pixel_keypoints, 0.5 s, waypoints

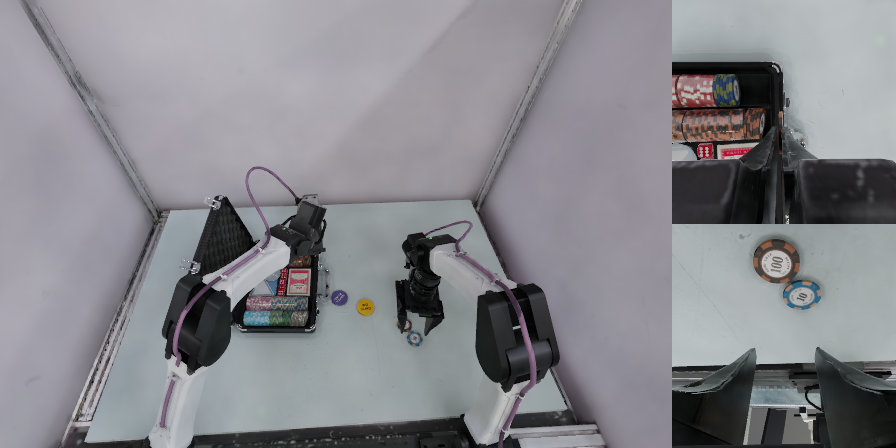R 196 258 829, -6 75 66, 100 9 -2, 54. L -64 61 955, 8 -8 99, 99 -6 -9, 3. Camera 869, 0 -66 -75

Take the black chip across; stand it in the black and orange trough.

R591621514569655522594654527 L469543506478534506473534505
